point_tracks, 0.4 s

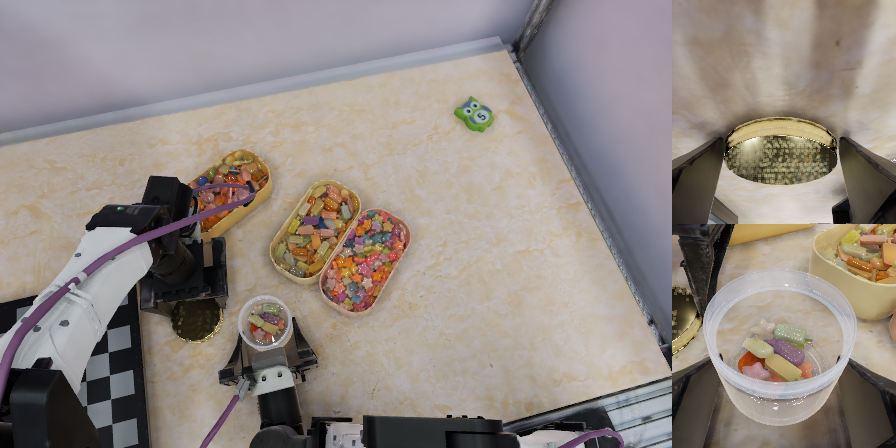R -110 174 697, -24 -88 40, 97 -23 8, 82. L -238 134 727, -1 40 92, 99 -15 8, 84. Camera 740, 1 -37 -93
0: (282.4, 409.6, 0.649)
1: (237.2, 339.1, 0.693)
2: (298.9, 323.6, 0.701)
10: (171.0, 284.0, 0.617)
11: (226.0, 298.2, 0.731)
12: (164.0, 308.0, 0.723)

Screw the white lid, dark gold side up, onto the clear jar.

0: (282.4, 409.6, 0.649)
1: (241.4, 338.0, 0.693)
2: (294.9, 324.6, 0.700)
10: (162.8, 278.3, 0.585)
11: (217.3, 294.3, 0.699)
12: (160.8, 303.2, 0.692)
